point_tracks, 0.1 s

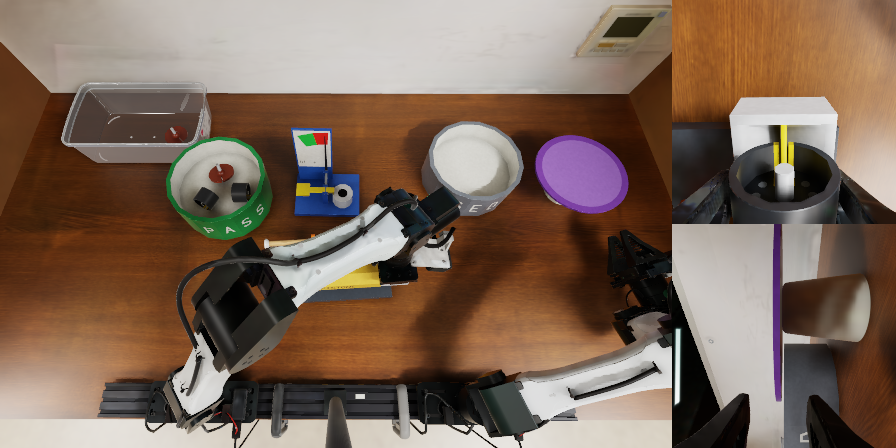R 585 31 744, -26 -89 38, -1 39 92, 30. L 115 87 722, 9 39 92, 6 92 -40, 48. Camera 785, 0 -39 -92
0: (654.4, 295.1, 0.699)
1: (629.4, 234.5, 0.721)
2: (611.6, 243.1, 0.767)
10: (397.5, 247.7, 0.612)
11: (395.7, 284.3, 0.709)
12: (391.5, 251.3, 0.736)

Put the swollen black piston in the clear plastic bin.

0: (648.9, 284.2, 0.706)
1: (623.6, 224.7, 0.728)
2: (606.4, 233.8, 0.775)
10: (397.9, 246.9, 0.611)
11: (395.5, 280.0, 0.710)
12: (392.2, 254.2, 0.731)
